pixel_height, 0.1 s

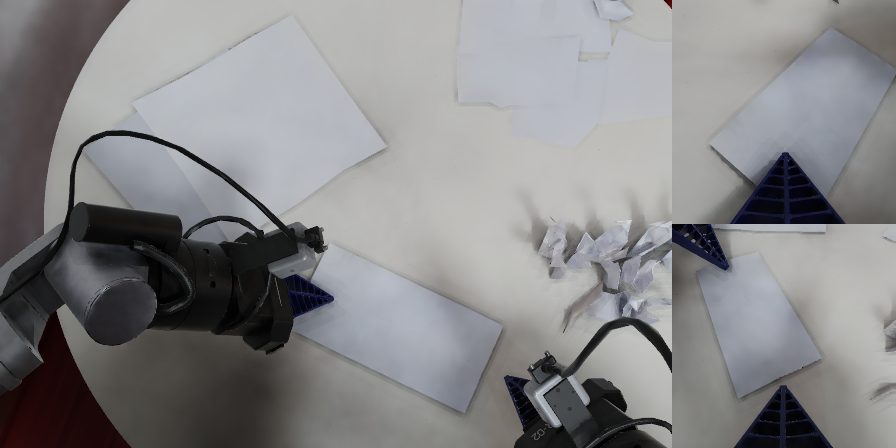R 178 1034 111, -48 65 59, 77 0 64, 0. L -11 1073 205, 76 64 7, 22 -16 -96, 0. Camera 1096, 0 97 26, 100 0 0

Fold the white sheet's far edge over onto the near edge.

R513384065500500500526 L321298030500500500529
